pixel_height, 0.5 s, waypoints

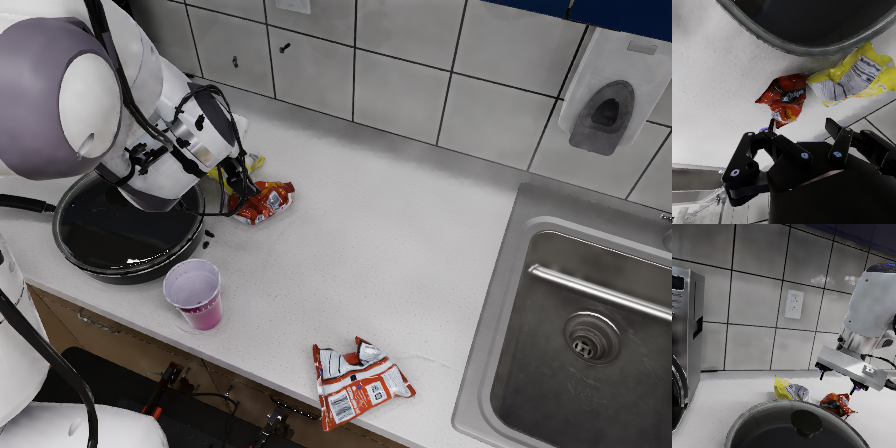R -164 775 700, 31 91 27, -37 -15 92, 87. Camera 873, 0 80 60, 100 0 0

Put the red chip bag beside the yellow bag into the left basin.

R254183084479504509500
